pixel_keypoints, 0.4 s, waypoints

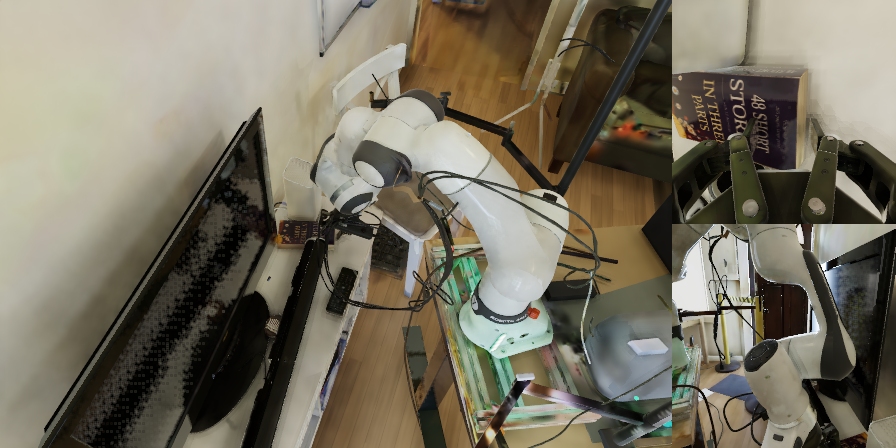R -19 32 1497, -40 55 73, 92 28 29, 55. Camera 1223, 0 -62 -79

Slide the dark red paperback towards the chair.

R508486507485512508502520506
